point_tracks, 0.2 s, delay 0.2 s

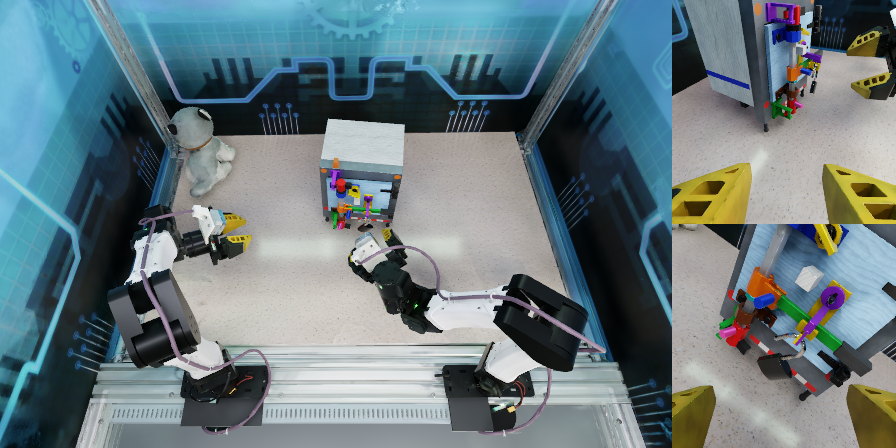R 86 46 955, -25 -67 70, 80 -55 -24, 73. L -215 16 918, 88 -26 39, 43 77 -47, 40. Camera 984, -1 -51 -86
0: (387.9, 280.5, 0.870)
1: (355.6, 252.8, 0.966)
2: (386.9, 232.4, 0.944)
10: (191.8, 245.0, 0.871)
11: (248.5, 240.7, 0.904)
12: (240.3, 220.9, 0.932)

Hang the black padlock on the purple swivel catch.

0: (388.6, 281.0, 0.869)
1: (356.7, 253.4, 0.966)
2: (388.2, 233.1, 0.943)
10: (191.8, 244.8, 0.871)
11: (248.5, 240.7, 0.904)
12: (240.4, 220.8, 0.932)
